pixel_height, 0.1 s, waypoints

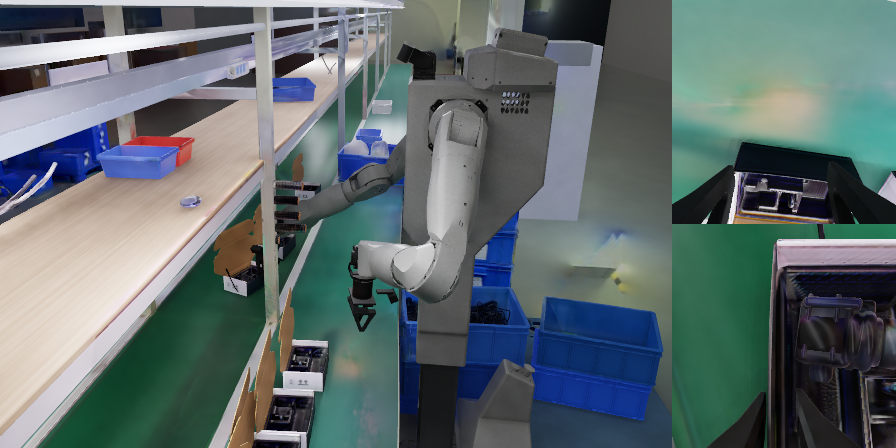R -288 982 2087, -30 81 -50, -86 0 51, 19. L 70 866 1527, -5 100 -1, 11 -1 -99, 57. Camera 1019, 0 34 94, 100 0 0

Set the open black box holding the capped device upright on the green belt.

R263277034500500499502 L360323153501500500501
